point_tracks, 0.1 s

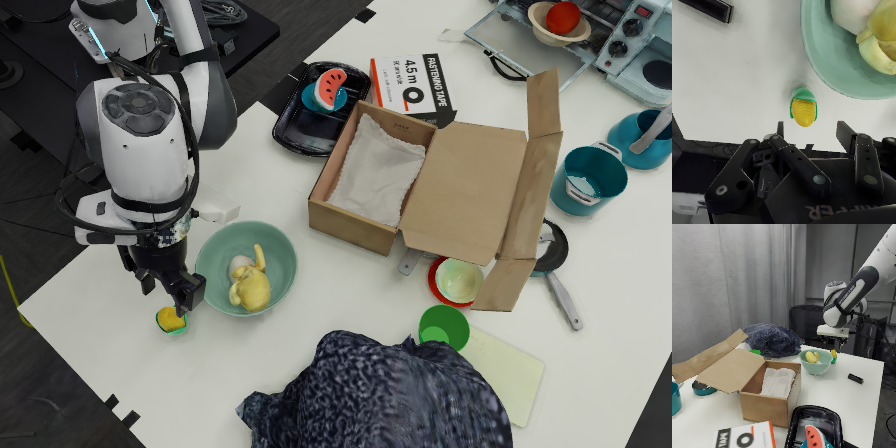R -259 115 707, -18 68 71, 85 47 -23, 64. Camera 790, 0 -45 -89
0: (159.0, 248.6, 0.622)
1: (145.1, 285.6, 0.717)
2: (187.6, 313.3, 0.697)

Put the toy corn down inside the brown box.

0: (160.4, 261.2, 0.640)
1: (146.7, 295.6, 0.735)
2: (187.9, 322.8, 0.716)
